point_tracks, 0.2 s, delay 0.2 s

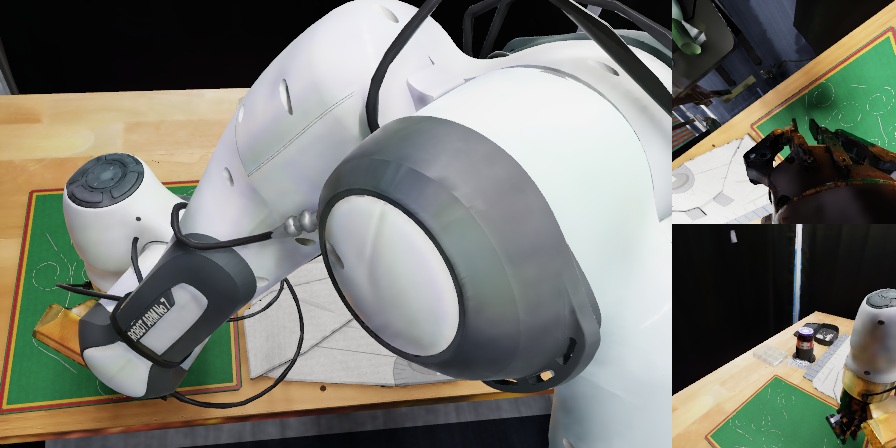R -225 161 868, -7 58 81, -88 -42 23, 24. Camera 856, 8 -58 -81
0: (144.8, 304.5, 0.771)
1: (174.0, 358.2, 0.863)
2: (145.9, 342.6, 0.873)

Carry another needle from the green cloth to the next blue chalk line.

0: (137.8, 305.6, 0.788)
1: (166.4, 358.3, 0.880)
2: (138.9, 342.7, 0.890)
